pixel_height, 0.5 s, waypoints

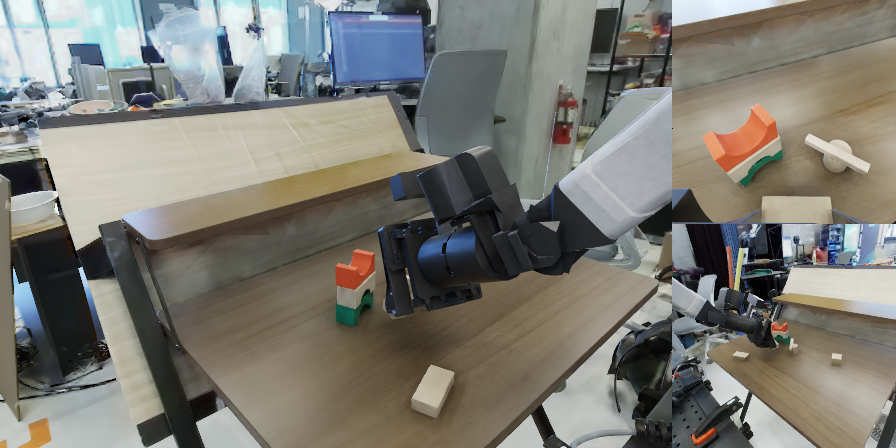R 86 307 502, -33 50 80, 93 3 37, 56. Camera 353, -1 36 93, 100 3 0

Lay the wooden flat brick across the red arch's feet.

R404258107501453497489
